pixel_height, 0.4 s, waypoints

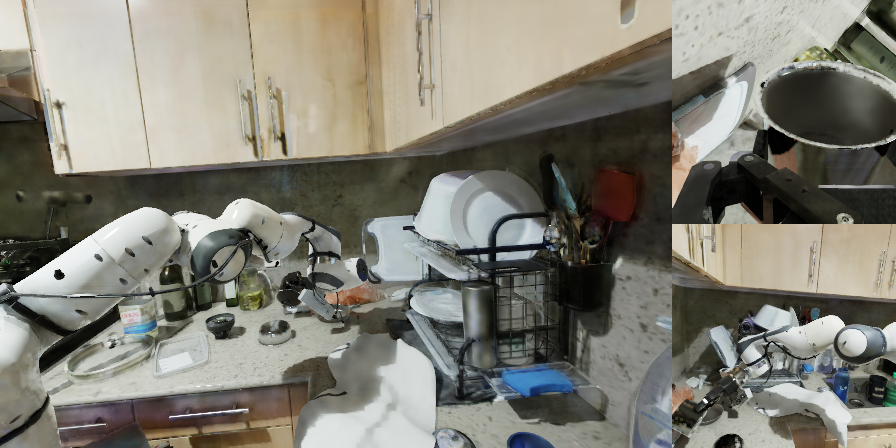R -182 385 1139, -71 35 61, -63 -71 -32, 87. Camera 499, -1 13 99, 100 7 0

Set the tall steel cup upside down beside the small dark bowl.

R264297101541476448461
